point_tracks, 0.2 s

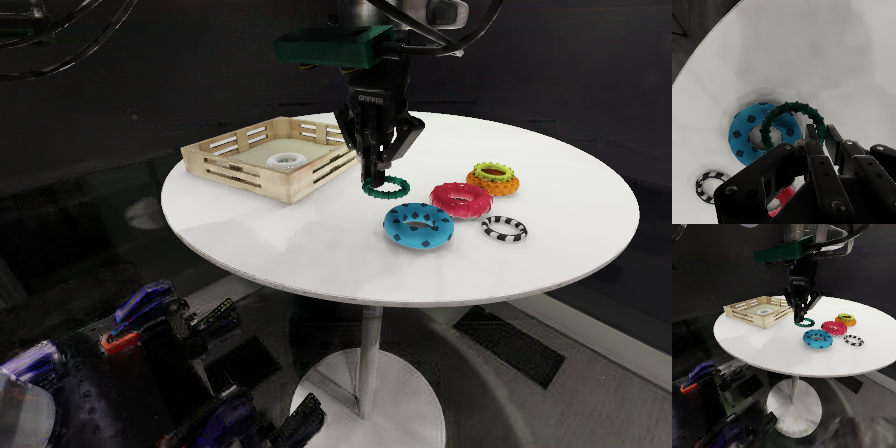R 49 -67 453, 1 86 51, -67 -38 64, 13. Camera 262, -2 -85 -52
0: (376.9, 80.6, 0.391)
1: (381.0, 178.8, 0.442)
2: (363.5, 172.0, 0.463)

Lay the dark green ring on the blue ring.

0: (414.5, 86.0, 0.391)
1: (411.2, 181.9, 0.447)
2: (399.4, 177.6, 0.460)
